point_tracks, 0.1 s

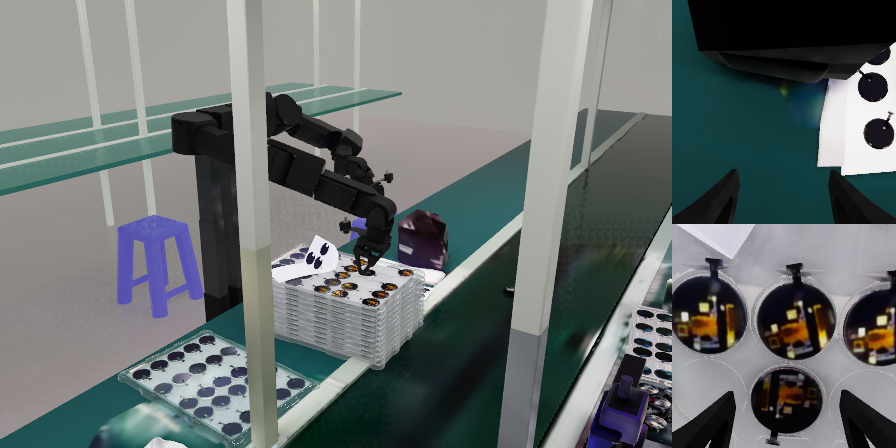R 84 117 1674, -22 88 42, 43 -29 85, 63. L 153 -52 2165, 47 88 9, -40 31 -86, 56. Camera 861, 0 -94 -34
0: (377.8, 228.3, 1.624)
1: (360.8, 272.2, 1.639)
2: (372.6, 261.5, 1.709)
10: (363.5, 179.5, 2.154)
11: (375.4, 212.6, 2.133)
12: (382.7, 206.5, 2.198)

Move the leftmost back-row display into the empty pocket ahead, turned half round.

0: (377.8, 222.8, 1.618)
1: (360.7, 267.0, 1.632)
2: (372.6, 256.3, 1.704)
10: (363.5, 179.5, 2.154)
11: (375.4, 212.6, 2.132)
12: (382.8, 206.4, 2.198)
